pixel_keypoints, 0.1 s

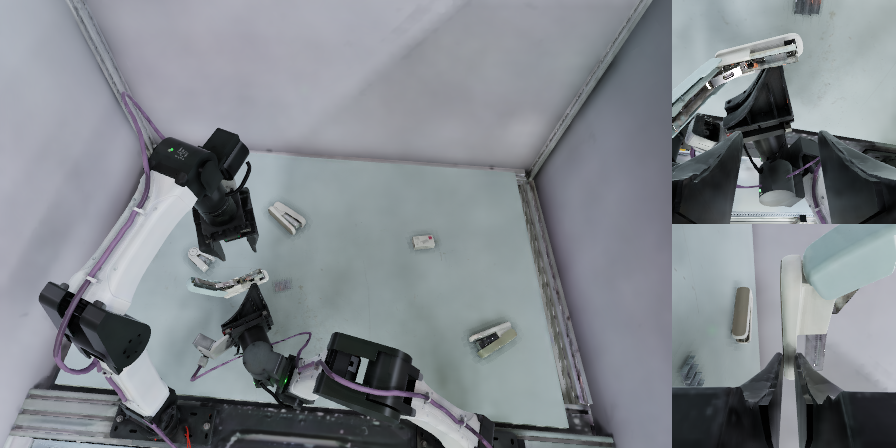R -184 146 891, -45 -75 48, 3 -55 -83, 9. L -190 47 782, 4 41 91, 96 -28 8, 55. Camera 938, 2 -54 -84

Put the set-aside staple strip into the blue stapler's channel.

R438671500418602496416596504 L362500463410533463368536479
